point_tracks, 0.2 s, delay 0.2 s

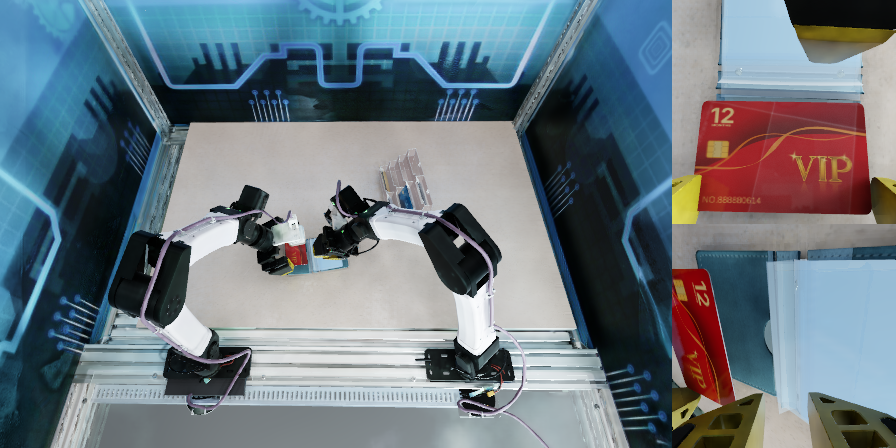R -39 83 1012, -62 46 64, 77 21 60, 22. L -129 72 1006, 50 35 79, 18 86 -49, 84. Camera 953, -1 -50 -87
0: (350.3, 235.4, 0.935)
1: (315.0, 254.0, 0.999)
2: (327.5, 256.6, 1.024)
10: (256.9, 236.8, 0.911)
11: (289.6, 269.3, 0.981)
12: (285.1, 234.1, 1.031)

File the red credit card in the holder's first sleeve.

0: (352.9, 237.4, 0.937)
1: (318.3, 256.5, 1.002)
2: (331.1, 259.1, 1.026)
10: (256.9, 236.8, 0.911)
11: (289.3, 267.3, 0.983)
12: (285.3, 235.8, 1.029)
